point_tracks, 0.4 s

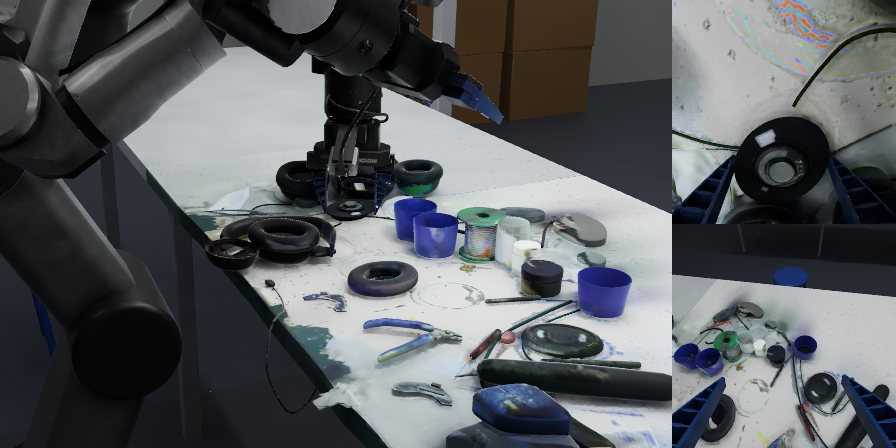R 132 -126 1003, 67 33 67, 60 29 -75, 101. L 24 -30 1502, 0 94 35, -99 -4 10, 76. Camera 513, 0 -94 -35
0: (387.6, 57.4, 0.923)
1: (420.6, 96.3, 1.049)
2: (498.9, 118.4, 0.958)
10: (351.4, 133.1, 1.459)
11: (321.0, 204.0, 1.506)
12: (380.4, 206.3, 1.497)

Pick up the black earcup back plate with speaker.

0: (379.2, 68.7, 0.936)
1: (408.0, 100.2, 1.063)
2: (492.0, 114.5, 0.978)
10: (349.5, 119.7, 1.450)
11: (322.7, 192.9, 1.490)
12: (375.1, 194.4, 1.483)
